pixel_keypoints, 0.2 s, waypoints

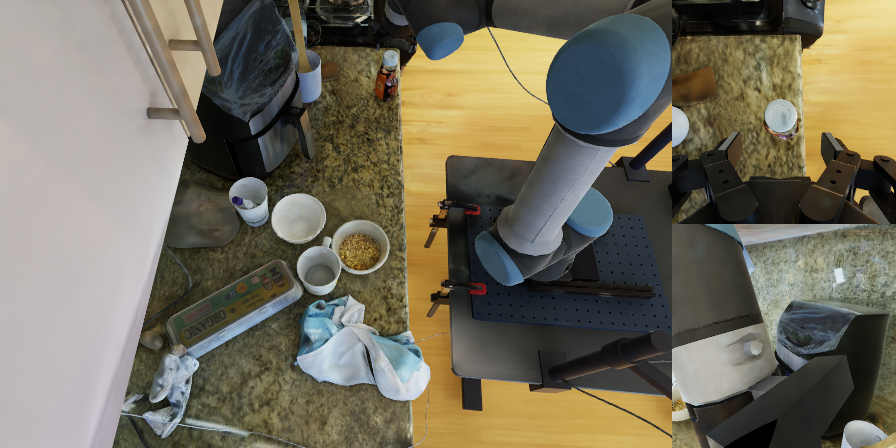R 143 -438 1059, 2 9 100, 100 6 -3, 70. Camera 949, 0 -46 -89

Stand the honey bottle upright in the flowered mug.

R562201537540239533572242533
